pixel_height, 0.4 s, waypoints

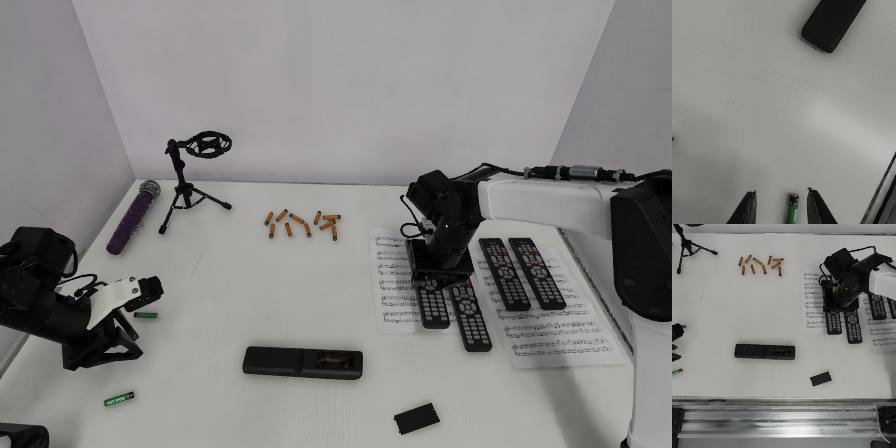R 184 597 527, -9 98 16, -100 -8 -4, 48. L -305 563 366, 46 86 23, 49 -3 -87, 33. Camera 670, 1 65 76, 100 -2 0

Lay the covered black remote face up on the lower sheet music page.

R435301045489501491488 L114377062515523510499
